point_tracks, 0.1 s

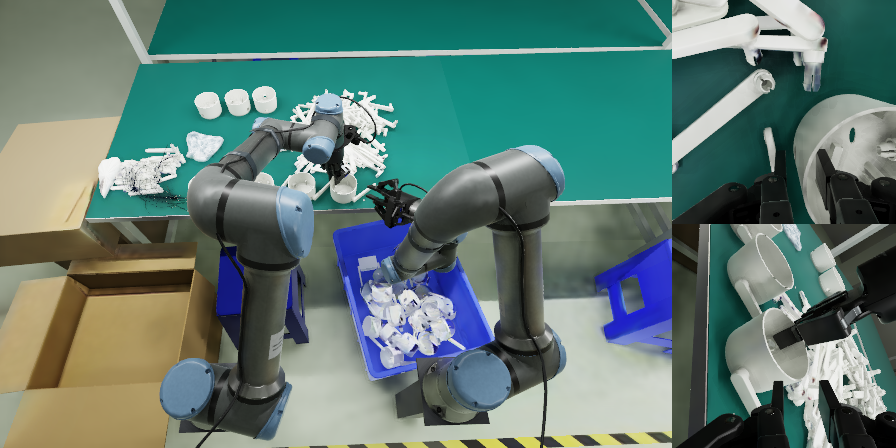R 111 -101 1138, -68 -37 64, 11 -91 -41, 26. L -6 -152 1238, 5 56 83, 72 56 -42, 22. Camera 1043, 0 -50 -87
0: (401.6, 204.8, 1.062)
1: (370.2, 198.6, 1.148)
2: (372.4, 185.0, 1.129)
10: (332.4, 154.2, 1.139)
11: (338.8, 182.6, 1.230)
12: (330.0, 176.4, 1.247)

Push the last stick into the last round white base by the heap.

0: (401.6, 204.8, 1.062)
1: (370.2, 198.7, 1.148)
2: (372.4, 184.9, 1.129)
10: (331.9, 147.0, 1.112)
11: (338.6, 176.5, 1.203)
12: (329.5, 170.1, 1.220)
